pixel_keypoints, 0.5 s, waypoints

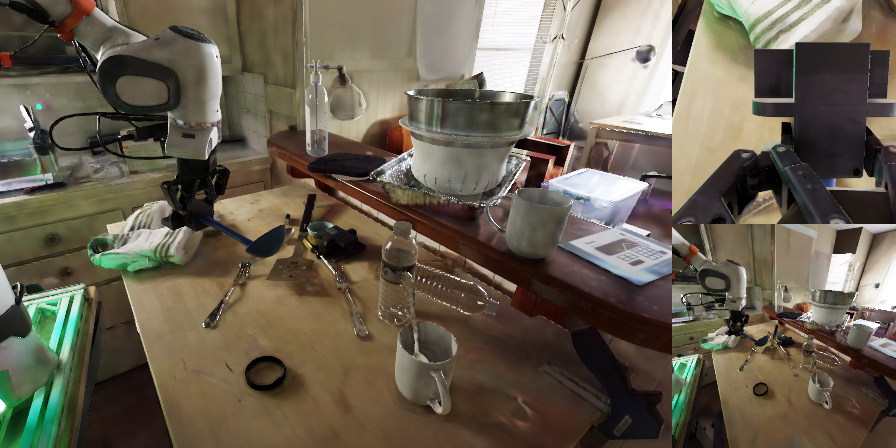R -288 -22 758, -20 78 59, 62 -36 70, 46. Camera 474, 1 -89 -45

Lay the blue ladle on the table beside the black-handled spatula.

R387374750383438756393433711
